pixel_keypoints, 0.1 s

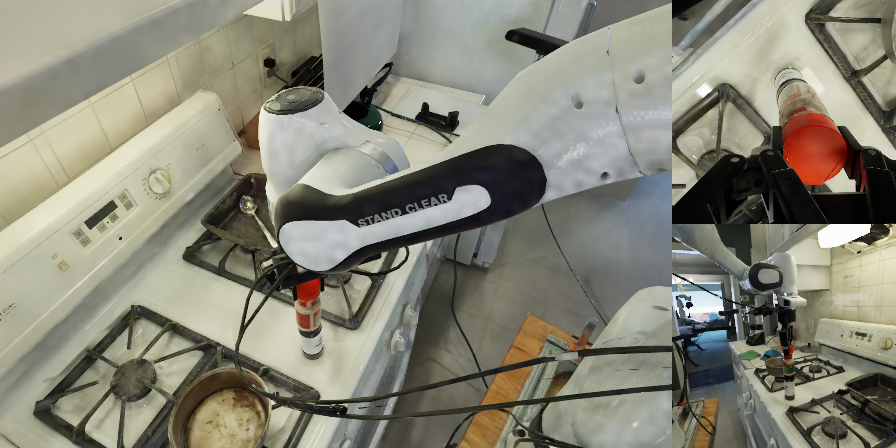R -48 107 711, 0 71 71, -92 28 -28, 44. Camera 783, 0 -70 -71

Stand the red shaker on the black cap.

R470525502480595495466601511
